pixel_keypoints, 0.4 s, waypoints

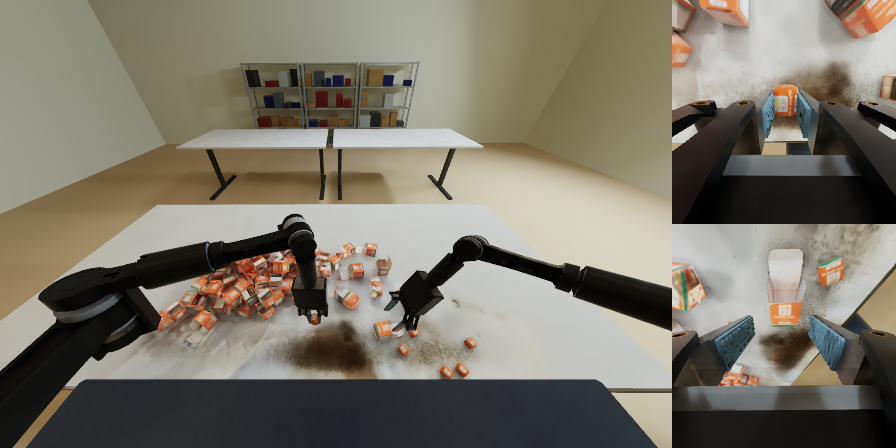R 194 330 654, -39 76 51, 20 61 -76, 62. L -72 320 639, 0 78 63, 100 2 -3, 23. Base. Camera 772, 0 -78 -63

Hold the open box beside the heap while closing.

R575615503550624508561665496 L476612500483640500474640499 B500500500
